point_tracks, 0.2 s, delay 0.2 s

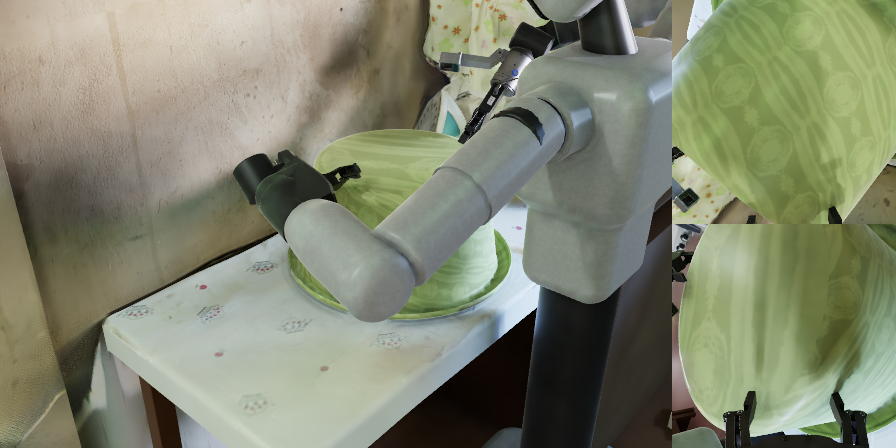R 262 -163 1451, -54 84 -9, 17 21 96, 70. L 5 -65 1287, 41 -3 91, -75 56 36, 70. Camera 765, -3 -88 -47
0: (494.9, 95.4, 1.462)
1: (464.5, 136.5, 1.407)
2: (464.4, 150.9, 1.494)
10: (309.3, 187.0, 1.178)
11: (320.6, 202.2, 1.303)
12: (358.0, 173.2, 1.271)

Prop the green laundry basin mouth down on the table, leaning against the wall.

0: (492.6, 95.5, 1.457)
1: (461.8, 135.6, 1.400)
2: (461.4, 150.8, 1.487)
10: (314.6, 186.1, 1.180)
11: (327.4, 200.6, 1.306)
12: (364.3, 171.5, 1.271)
